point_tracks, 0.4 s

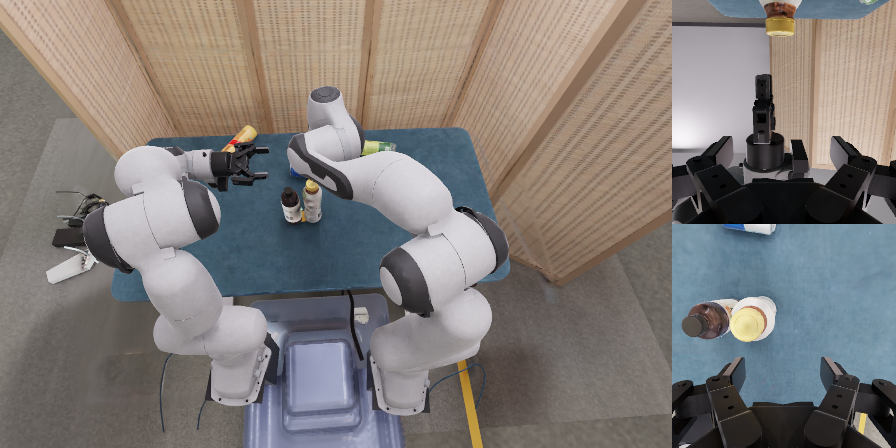R -32 -144 1109, -2 47 88, 100 -4 5, 67. L -207 -184 1073, 100 -5 5, -7 -88 47, 85. Camera 1205, 2 -47 -88
0: (325.6, 152.4, 1.003)
1: (311.7, 177.9, 1.107)
2: (339.8, 176.8, 1.111)
10: (225.7, 164.1, 1.067)
11: (266.9, 148.7, 1.098)
12: (266.1, 176.8, 1.049)

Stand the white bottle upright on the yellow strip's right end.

0: (325.0, 152.6, 1.003)
1: (311.1, 178.1, 1.107)
2: (339.3, 177.0, 1.111)
10: (225.7, 164.1, 1.067)
11: (266.8, 148.6, 1.098)
12: (266.1, 176.8, 1.049)
